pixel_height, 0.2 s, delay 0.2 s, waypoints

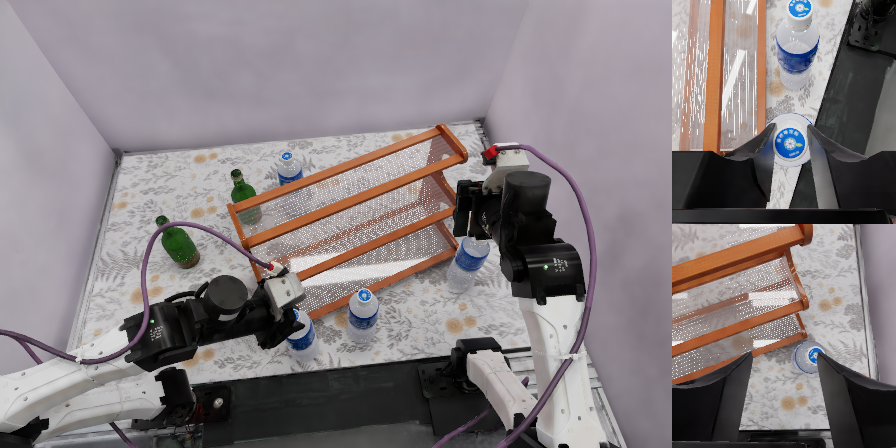R 239 636 434, -7 50 86, 100 0 8, 60. L -87 734 270, 78 50 37, 43 0 -90, 29. Camera 953, -2 84 54, 100 2 0

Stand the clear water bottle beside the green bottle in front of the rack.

R473211316500500500499 L300321195499500503471
